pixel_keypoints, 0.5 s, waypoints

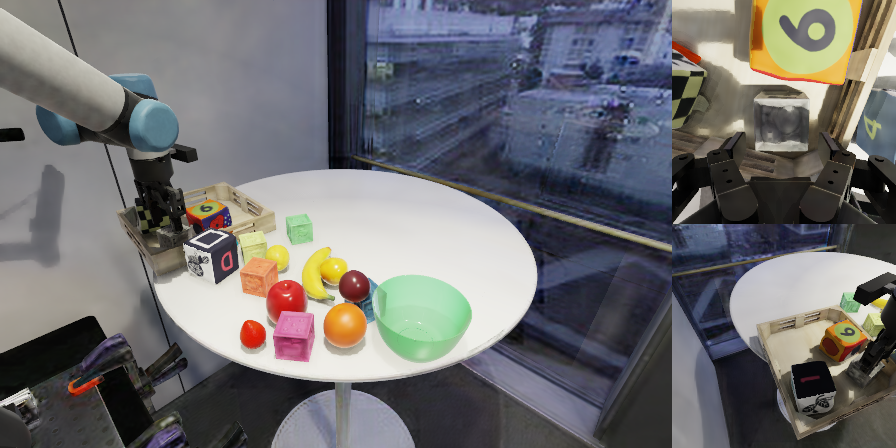R -377 -4 780, 0 88 48, 84 26 -48, 65. Camera 452, 0 -88 -48

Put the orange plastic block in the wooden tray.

R316401482313475474347484494
